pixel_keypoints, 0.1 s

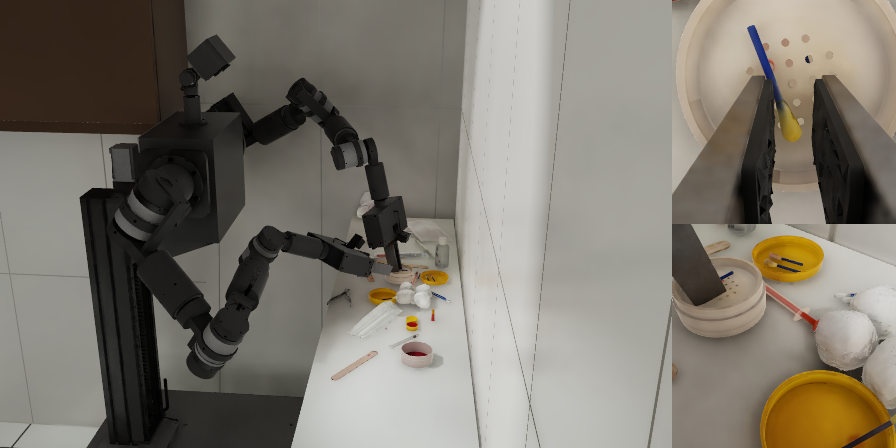R 92 93 1826, 76 21 62, 56 28 -78, 80. L 148 104 1946, 21 95 24, -43 31 -85, 11. Camera 800, 0 -94 -34

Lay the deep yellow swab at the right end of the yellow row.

R500545500527550499550568502 L549493500557563501561559498
